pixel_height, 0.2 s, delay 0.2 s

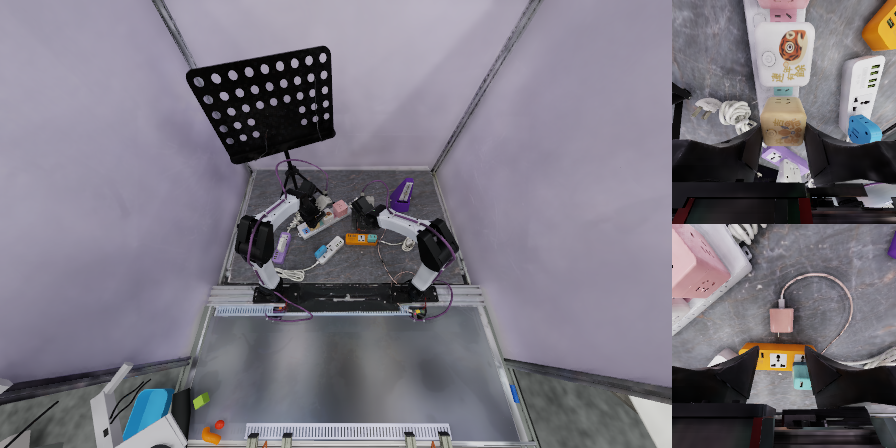R 129 869 465, 0 87 49, 100 0 0, 74. L -125 850 483, 29 94 19, 55 0 -83, 58. Camera 941, -1 88 48, 100 1 0

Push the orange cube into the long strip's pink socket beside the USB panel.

R363226073500500500499 L312222087500500500486
